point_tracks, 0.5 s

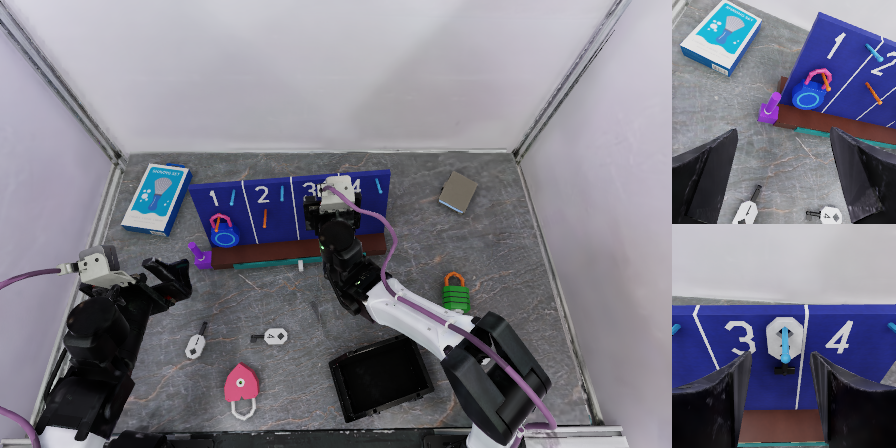R -13 -54 795, -10 -83 55, 99 -9 6, 55. L -320 84 696, -10 -71 70, 93 -31 -18, 85. Camera 877, 1 -47 -88
0: (335.5, 248.0, 0.730)
1: (311.5, 199.6, 0.793)
2: (347.4, 196.6, 0.797)
10: (143.6, 329.6, 0.612)
11: (185.4, 262.0, 0.687)
12: (136.4, 278.5, 0.706)

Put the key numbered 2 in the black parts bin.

0: (335.7, 241.5, 0.742)
1: (311.7, 194.0, 0.804)
2: (346.7, 191.0, 0.809)
10: (143.6, 329.6, 0.612)
11: (185.4, 261.9, 0.687)
12: (136.4, 278.5, 0.706)
